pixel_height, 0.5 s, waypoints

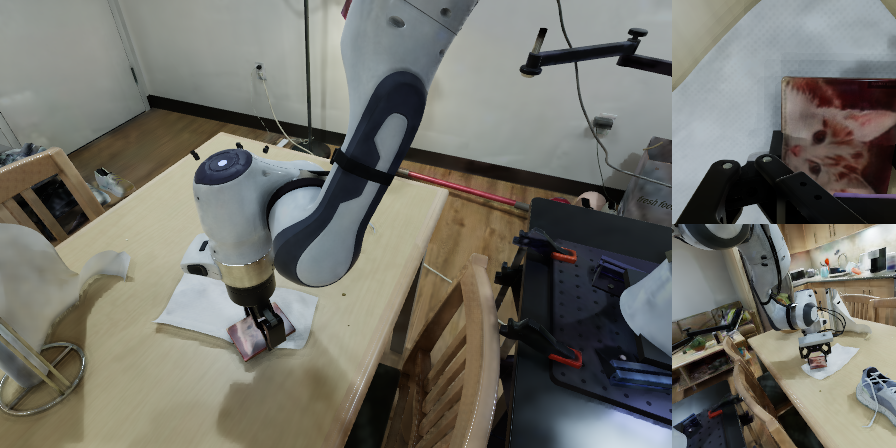R -130 588 386, 2 100 1, 59 0 -81, 76. Camera 606, 0 66 75, 100 0 0

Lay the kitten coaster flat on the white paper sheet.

R259332011498499502459
